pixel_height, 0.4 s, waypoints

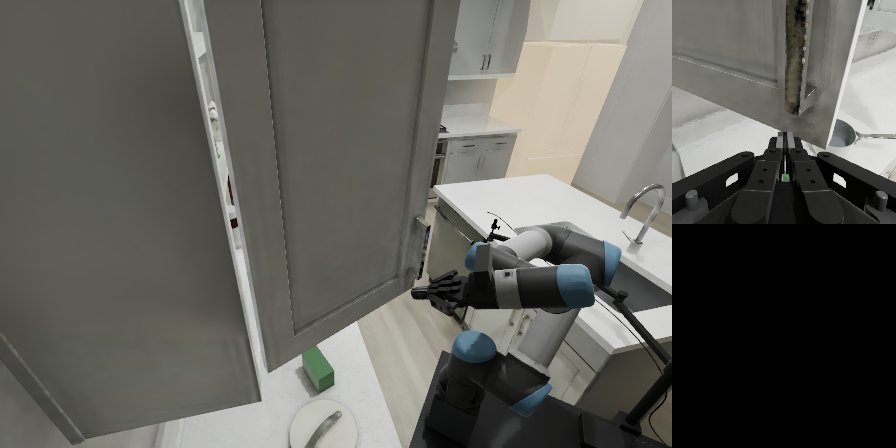R 186 515 541, -84 41 36, 40 0 92, 1. Camera 1070, 0 53 85, 100 0 0

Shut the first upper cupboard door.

R402280555500504500499
